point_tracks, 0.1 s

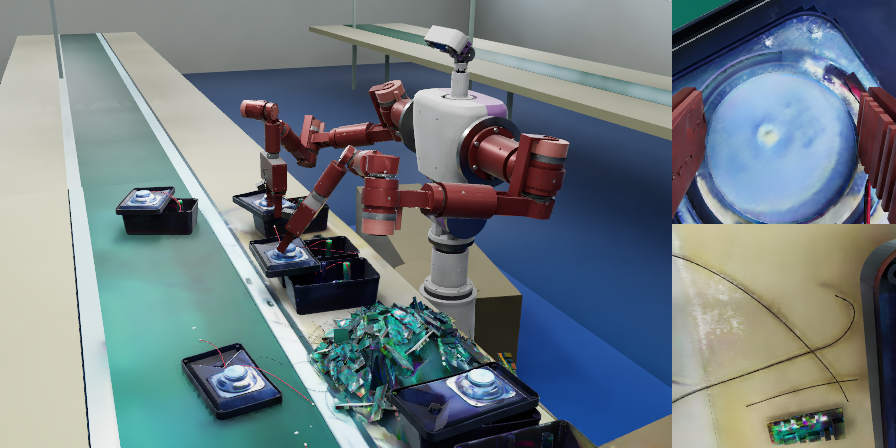R -189 -50 2274, -1 94 34, -31 -33 89, 92. L -132 51 1945, -54 74 40, 23 -33 92, 48. Camera 874, 0 -94 -34
0: (273.3, 169.9, 2.233)
1: (278.5, 213.5, 2.224)
2: (269.8, 202.2, 2.324)
10: (309.5, 209.1, 1.897)
11: (289.3, 239.0, 1.976)
12: (281.6, 248.2, 1.914)

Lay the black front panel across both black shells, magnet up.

10: (327.4, 208.3, 1.901)
11: (304.2, 240.0, 1.964)
12: (301.2, 243.6, 1.940)
